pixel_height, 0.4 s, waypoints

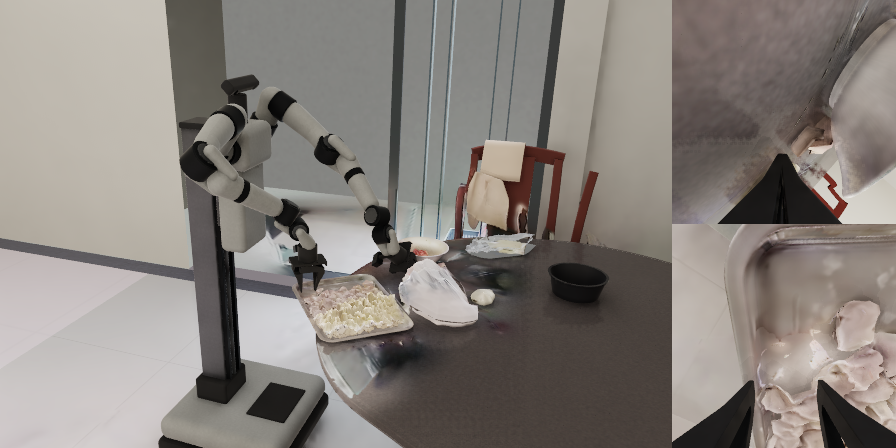R -83 777 1581, -1 100 0, 96 1 28, 39. L 258 798 1765, 63 65 42, 21 -67 71, 0. Camera 820, 0 34 94, 100 0 0

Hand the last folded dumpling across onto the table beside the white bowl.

R308287043500500500501 L412263045490488498501
